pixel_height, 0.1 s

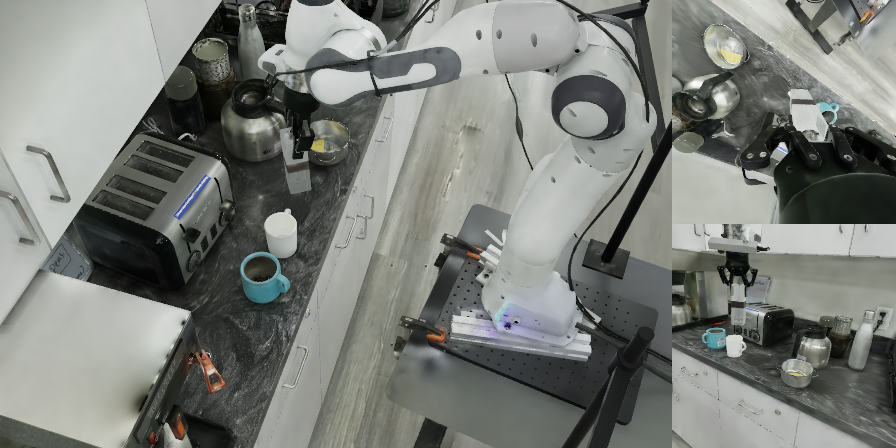R -82 1030 1023, -14 99 -3, 26 0 -97, 47. Camera 1315, 0 78 62, 100 0 0

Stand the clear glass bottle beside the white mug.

R302156222499493504459
